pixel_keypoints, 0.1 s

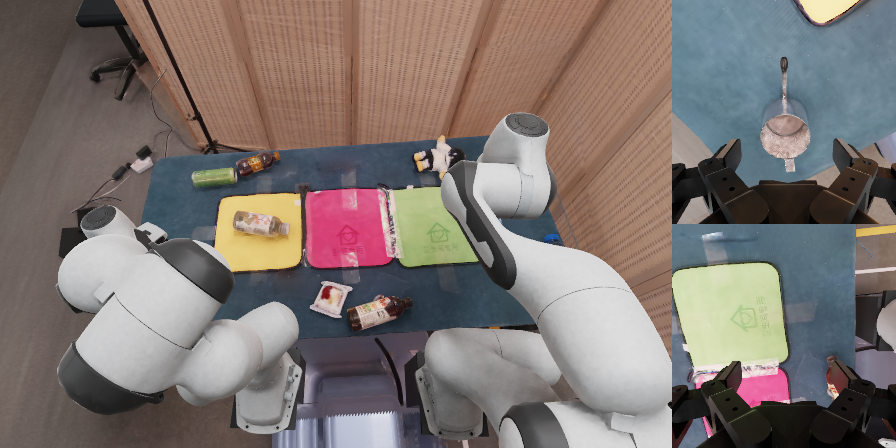R 323 -14 914, 1 47 88, -4 88 -47, 85. L -493 164 1036, -3 54 84, 87 43 -25, 85. Camera 1117, -2 -47 -88

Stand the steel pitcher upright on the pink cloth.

L306561507338602508310577506
